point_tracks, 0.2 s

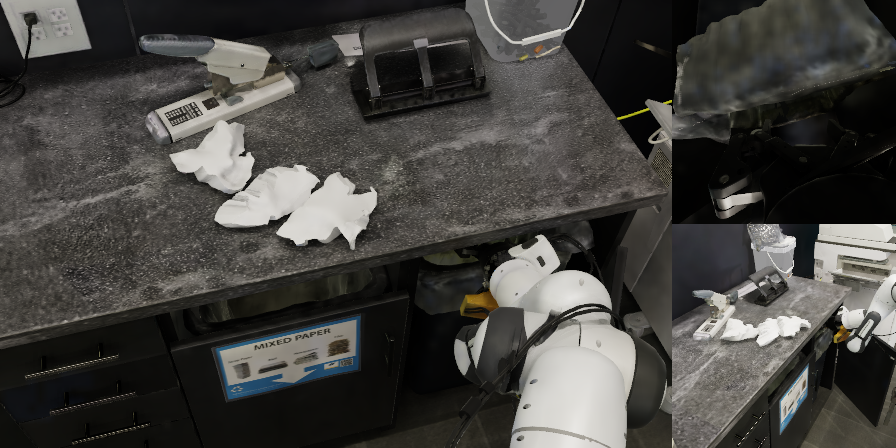R 294 27 1502, -6 -33 94, -98 -18 -13, 88. Camera 1036, 0 -62 -79
0: (499.7, 260.7, 1.389)
1: (509.5, 242.5, 1.508)
2: (457.7, 232.9, 1.495)

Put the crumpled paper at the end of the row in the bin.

0: (500.9, 265.3, 1.377)
1: (510.4, 247.9, 1.497)
2: (457.9, 239.6, 1.485)
